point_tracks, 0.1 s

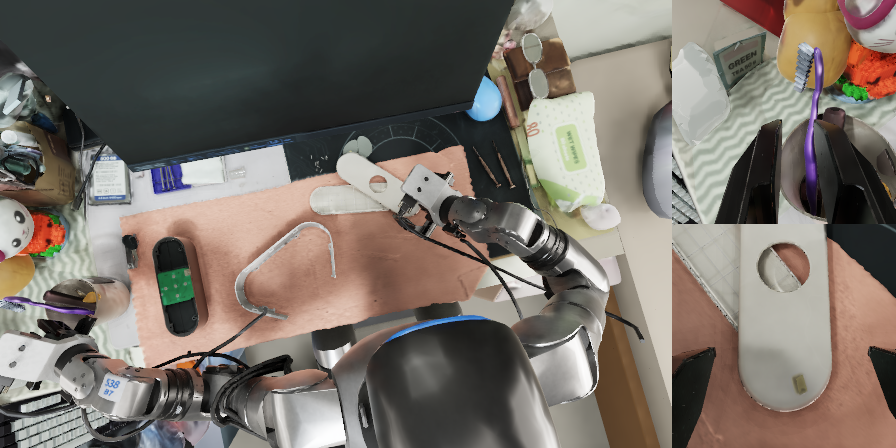R 136 -48 709, -47 -24 85, 55 -83 7, 81. L -436 155 566, -83 -28 48, 40 -90 18, 17. Camera 743, 0 -8 -100
0: (458.3, 212.4, 0.608)
1: (395.1, 220.9, 0.706)
2: (424.7, 175.7, 0.713)
10: (81.3, 366.5, 0.508)
11: (45.7, 317.7, 0.569)
12: (32.3, 341.3, 0.563)

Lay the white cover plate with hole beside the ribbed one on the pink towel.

0: (457.4, 213.9, 0.608)
1: (394.0, 222.9, 0.705)
2: (423.2, 177.2, 0.713)
10: (81.2, 366.6, 0.508)
11: (45.7, 317.6, 0.569)
12: (32.1, 341.6, 0.563)
